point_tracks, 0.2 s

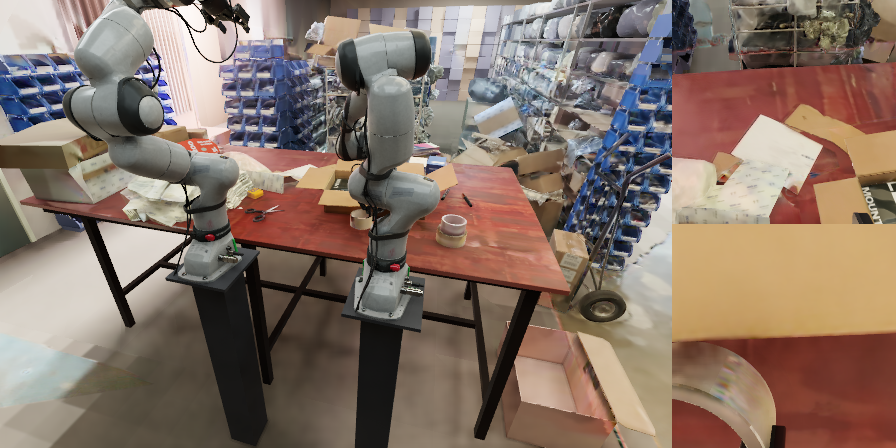R 140 -24 1310, -3 96 29, 97 9 -22, 9. L -340 -660 1150, 26 18 95, 95 16 -29, 89. Camera 703, 0 -88 -48
0: (373.4, 187.6, 1.275)
1: (367.9, 217.6, 1.313)
2: (375.4, 218.2, 1.306)
10: (216.3, 4.0, 1.036)
11: (251.0, 31.9, 1.135)
12: (223.7, 32.2, 1.166)

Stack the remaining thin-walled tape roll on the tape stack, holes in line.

0: (380.8, 169.9, 1.232)
1: (375.6, 201.2, 1.273)
2: (380.8, 201.7, 1.269)
10: (216.3, 4.0, 1.037)
11: (251.0, 31.9, 1.135)
12: (223.7, 32.2, 1.166)
